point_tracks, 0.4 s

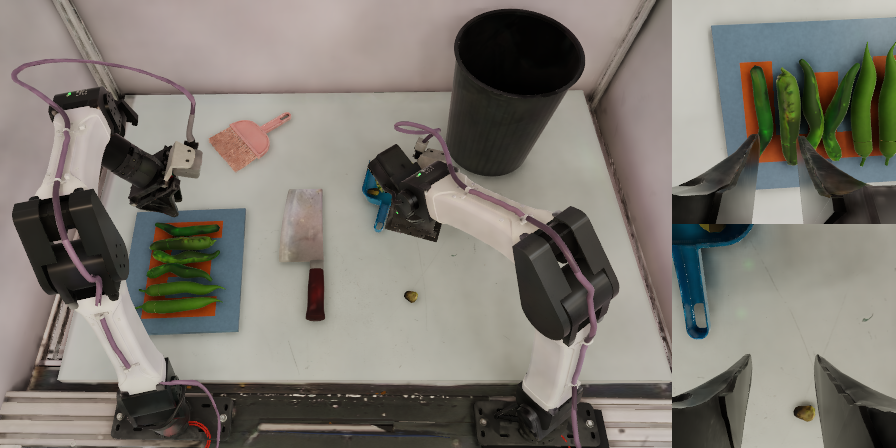R 149 9 1023, 20 4 98, 94 25 -21, 44. L -292 -38 981, 59 43 69, -1 85 -52, 26. Camera 968, -2 -51 -86
0: (410.0, 226.2, 0.906)
1: (398.0, 224.4, 1.030)
2: (430.8, 233.0, 1.017)
10: (118.9, 170.8, 0.898)
11: (173.6, 214.0, 0.969)
12: (177.9, 193.0, 0.992)

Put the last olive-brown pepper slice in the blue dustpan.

0: (415.5, 252.3, 0.876)
1: (398.8, 256.6, 0.999)
2: (432.1, 266.7, 0.986)
10: (119.0, 170.9, 0.898)
11: (173.8, 214.0, 0.969)
12: (178.0, 193.0, 0.992)
